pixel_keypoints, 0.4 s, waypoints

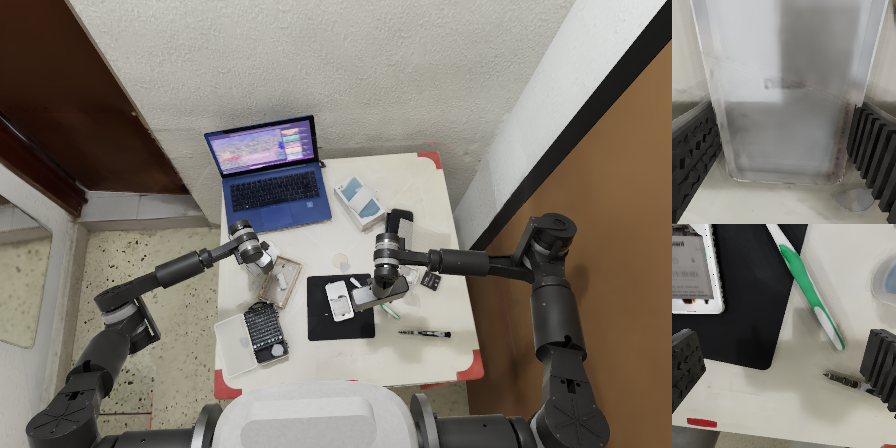R 113 224 1270, 0 39 92, 96 -26 11, 80. L -249 123 1410, -1 40 92, 74 62 -26, 59. Camera 1358, 0 -40 -92

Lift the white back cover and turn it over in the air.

R543601500522625500557609500 L414534481428565484412544482
